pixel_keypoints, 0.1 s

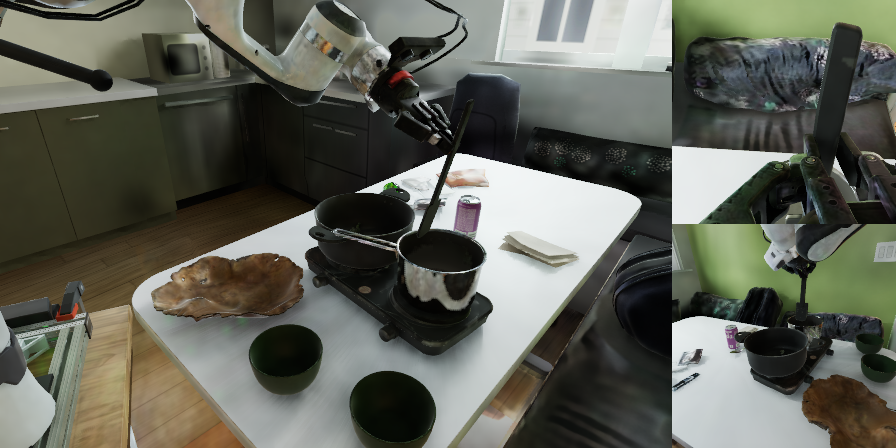R 199 -139 714, 63 73 -25, -65 33 -69, 21. Camera 567, 0 -89 -45

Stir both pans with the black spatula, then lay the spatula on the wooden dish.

R535283438571372463566375482
